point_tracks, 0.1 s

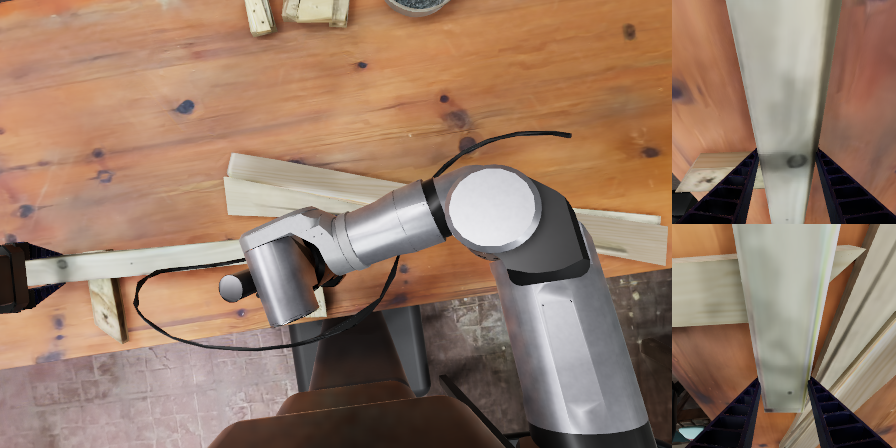R 15 38 744, 25 -5 97, -11 -99 -2, 46. L -560 92 762, 18 -4 98, -10 -99 -2, 57. Camera 791, -3 3 -100
0: (327.1, 250.7, 0.628)
1: (345.4, 260.1, 0.745)
2: (341.7, 226.6, 0.744)
10: (-6.4, 280.9, 0.645)
11: (55.1, 250.7, 0.762)
12: (59.5, 288.5, 0.763)

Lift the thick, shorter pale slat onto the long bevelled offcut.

0: (327.1, 250.1, 0.628)
1: (345.9, 264.9, 0.746)
2: (341.0, 220.8, 0.743)
10: (-5.7, 280.9, 0.646)
11: (54.8, 245.4, 0.762)
12: (60.8, 293.5, 0.765)
